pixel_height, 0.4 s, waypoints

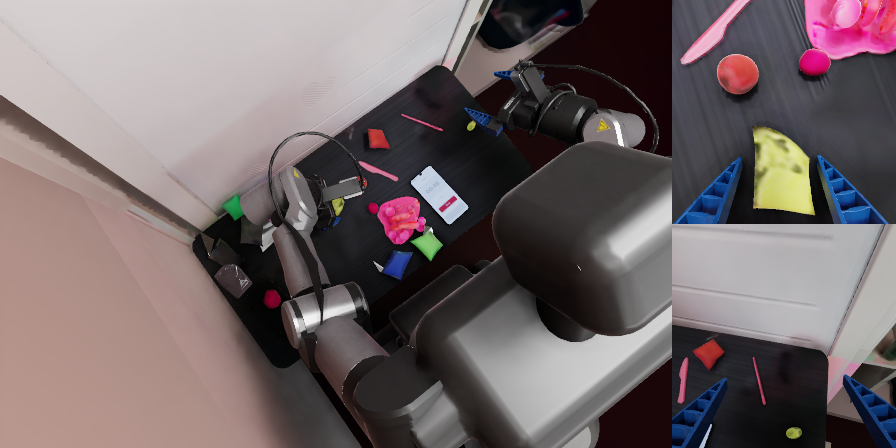R 314 1052 455, -64 57 51, 63 2 77, 101. L -10 1221 247, 40 91 13, 31 0 -95, 63. Camera 1243, 0 99 16, 100 0 0

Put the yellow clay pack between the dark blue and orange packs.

L330207016499501502501
